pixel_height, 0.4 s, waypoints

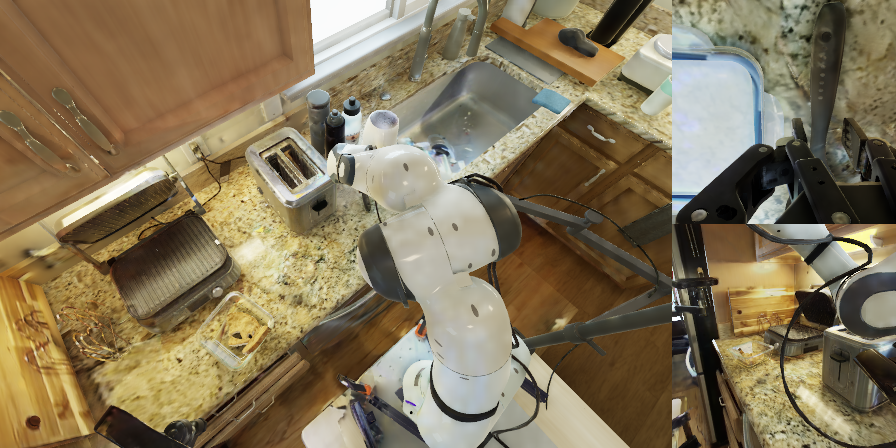R 106 884 618, -3 99 15, -98 0 -18, 33. Camera 938, 0 89 46, 100 0 0

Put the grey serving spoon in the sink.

R363191009501498500499
